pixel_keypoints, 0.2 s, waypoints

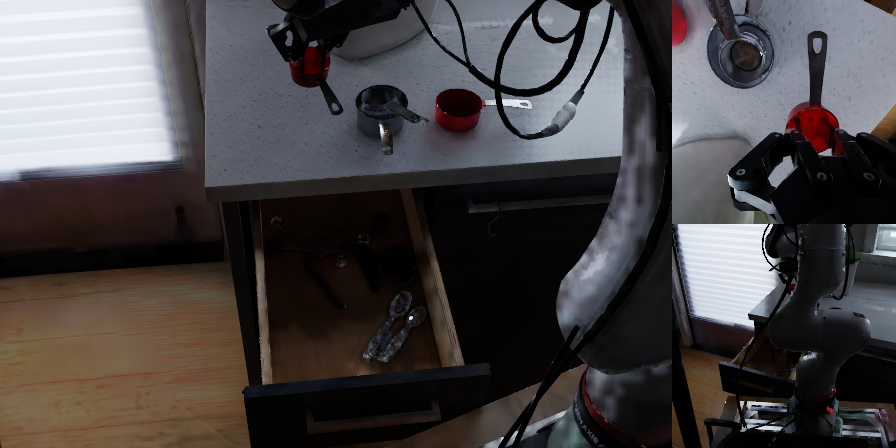R -40 -246 1235, -6 57 82, -90 32 -29, 31. Camera 829, 0 -68 -73

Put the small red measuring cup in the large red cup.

R512159486530253483489265482
